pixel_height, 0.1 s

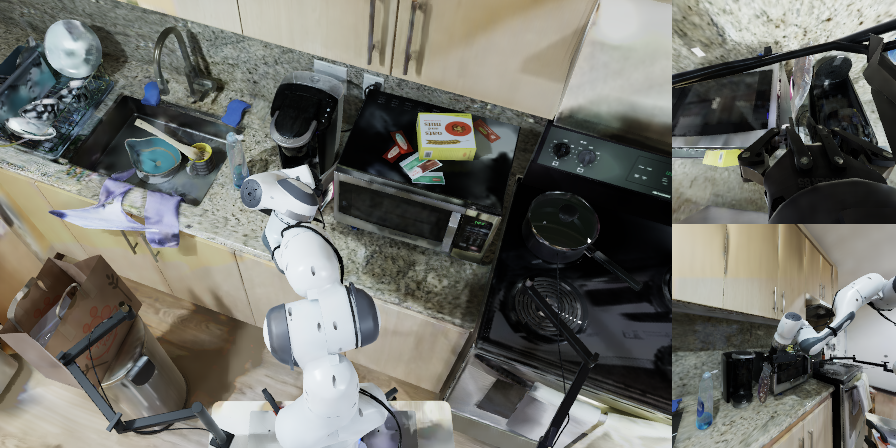R -62 1361 988, 40 68 61, -84 0 55, 27. Camera 1617, 0 85 53, 100 0 0

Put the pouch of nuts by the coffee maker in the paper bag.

R319180233505501497502
